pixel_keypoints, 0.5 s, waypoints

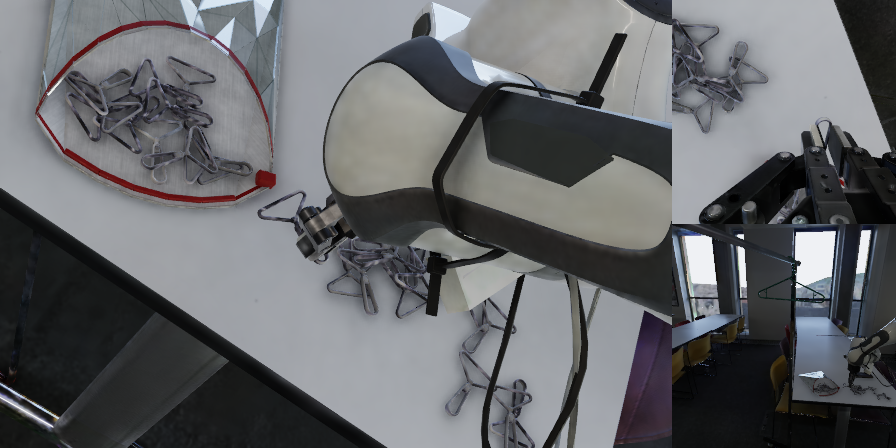R -12 13 770, -48 41 78, -69 36 -62, 12. Camera 696, 47 -44 -76

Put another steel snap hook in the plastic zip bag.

R398220510350341506326338520
